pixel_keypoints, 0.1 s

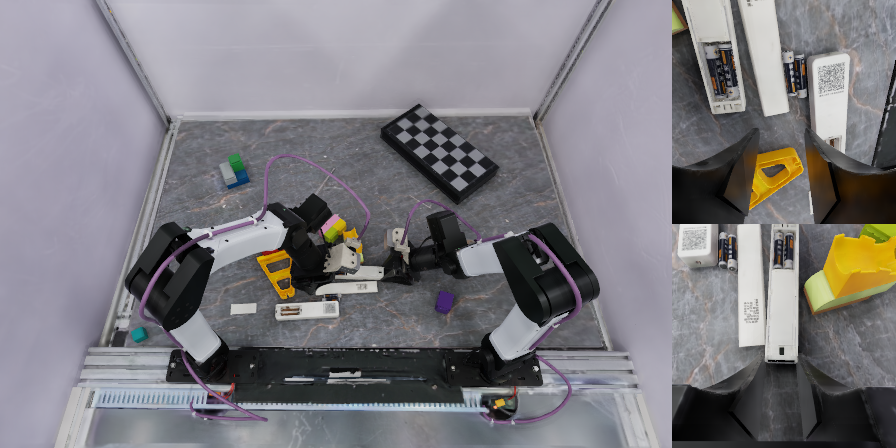R 118 118 996, -88 21 42, 3 -87 50, 29. L -51 138 963, 41 60 69, -11 78 -62, 42. Camera 953, -3 -49 -87

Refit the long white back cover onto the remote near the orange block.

R595559500548582503548561497 L458548498480598515482562507
